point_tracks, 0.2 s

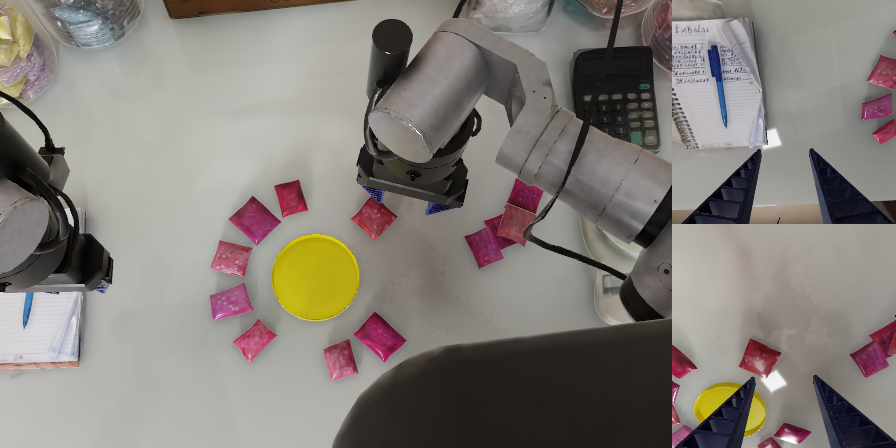R 87 -27 896, -1 26 96, 97 24 -6, 59. L -292 71 810, 0 28 96, 100 -2 1, 51. Camera 919, 0 -28 -96
0: (416.3, 170.2, 0.780)
1: (374.5, 195.0, 0.898)
2: (436.0, 209.9, 0.894)
10: (35.7, 262.3, 0.695)
11: (109.6, 285.9, 0.810)
12: (47.1, 287.4, 0.810)

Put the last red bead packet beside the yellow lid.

0: (453.4, 172.8, 0.777)
1: (406.2, 209.1, 0.891)
2: (469.4, 202.4, 0.894)
10: (35.6, 262.5, 0.695)
11: (109.8, 286.0, 0.810)
12: (47.0, 287.4, 0.810)
